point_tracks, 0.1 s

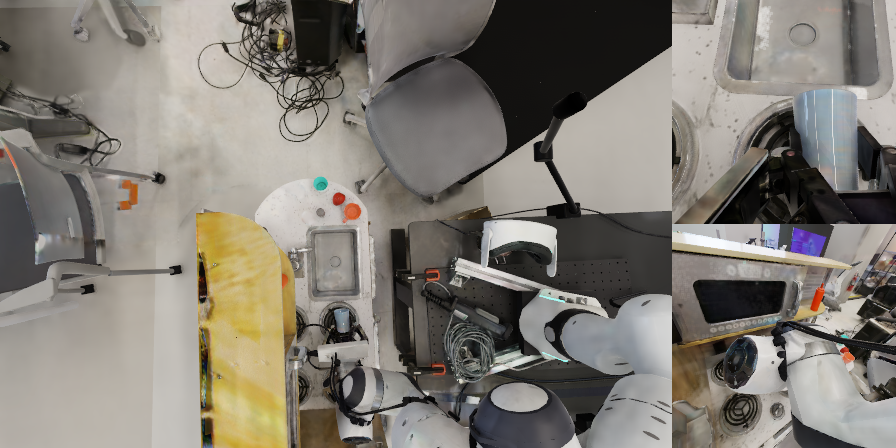R 22 310 1012, -8 -57 82, 99 -12 1, 44. Camera 1078, 0 -6 -100
0: (346.8, 355.1, 0.914)
1: (332.8, 322.2, 1.012)
2: (352.8, 319.7, 1.013)

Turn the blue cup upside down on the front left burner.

0: (347.4, 357.9, 0.852)
1: (340.5, 331.1, 0.966)
2: (348.6, 330.2, 0.966)
